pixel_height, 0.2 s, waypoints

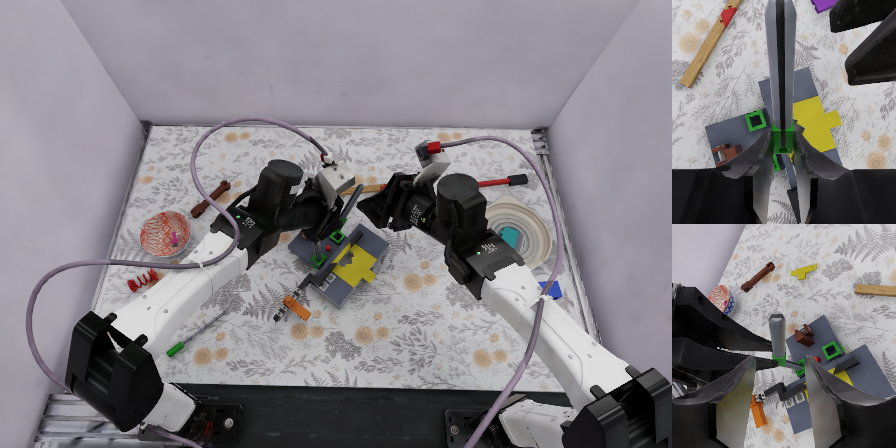R 64 645 377, -64 31 70, 72 56 42, 39. L -2 706 372, 72 55 43, 55 -7 -83, 16. Camera 909, 0 89 46, 100 0 0

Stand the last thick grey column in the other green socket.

R365194264501501501499 L337219204500500500484
